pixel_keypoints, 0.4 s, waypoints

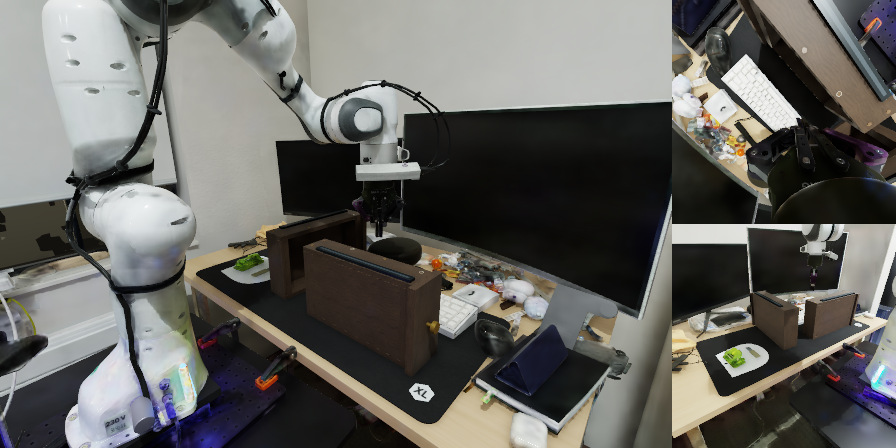R 108 19 845, 3 96 28, -100 3 1, 6. Camera 488, -3 -96 -29

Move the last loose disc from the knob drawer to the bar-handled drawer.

R526420672530480667523481667
